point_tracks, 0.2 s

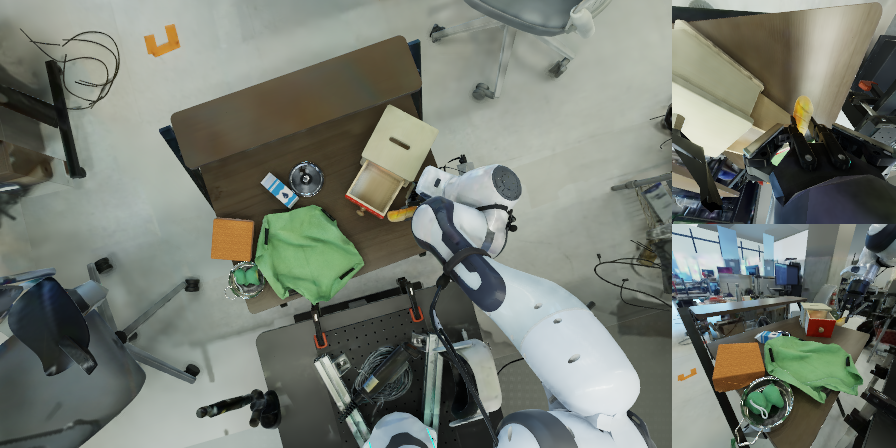R 186 -29 1048, -36 13 92, 26 96 -4, 27. Camera 1126, 0 -6 -100
0: (435.2, 204.5, 0.937)
1: (405.6, 204.0, 1.049)
2: (410.6, 221.6, 1.047)

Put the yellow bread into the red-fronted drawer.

0: (442.2, 207.1, 0.872)
1: (410.8, 212.8, 0.982)
2: (413.1, 220.9, 0.981)
